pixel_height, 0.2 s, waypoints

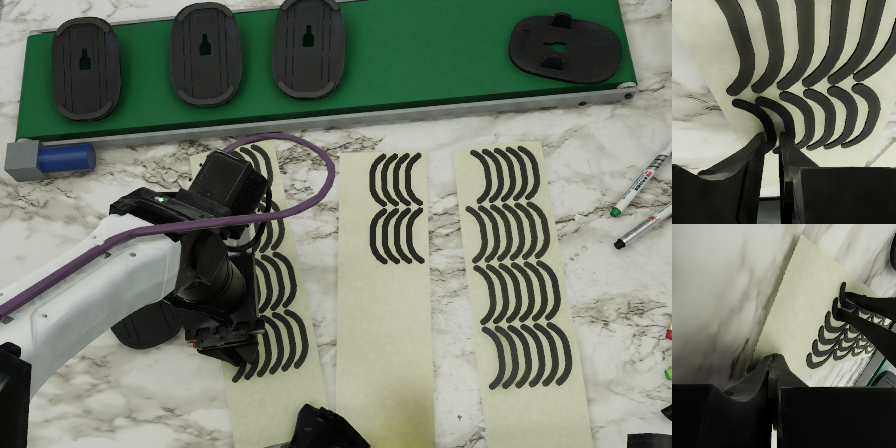R -110 838 129, -58 72 37, -52 -69 51, 0. L -180 837 207, 7 100 -2, 99 -6 10, 12. Camera 852, -9 92 38, 100 9 0

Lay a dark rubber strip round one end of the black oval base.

R313427004497500496500 L239350007501501501498
